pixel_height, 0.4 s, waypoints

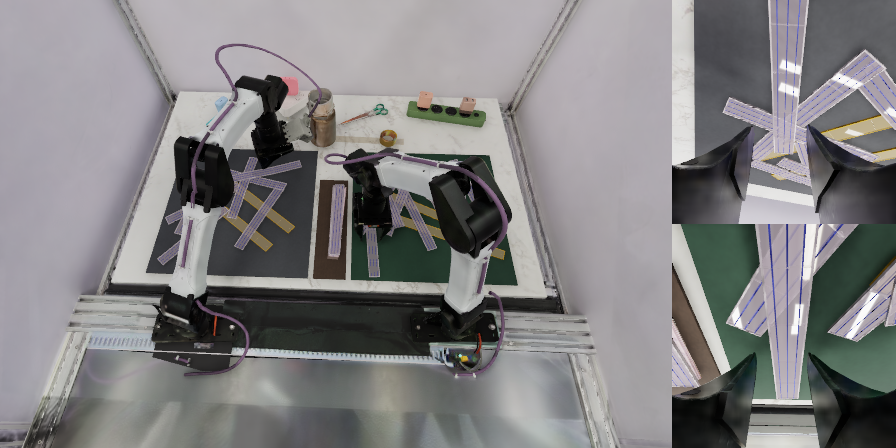R 84 842 437, -1 100 1, 100 1 1, 42. L -211 799 664, 2 100 8, 30 7 -95, 44. Camera 866, -1 87 49, 100 1 0

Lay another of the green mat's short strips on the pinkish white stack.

R372239014498499498501 L264158067500500500501
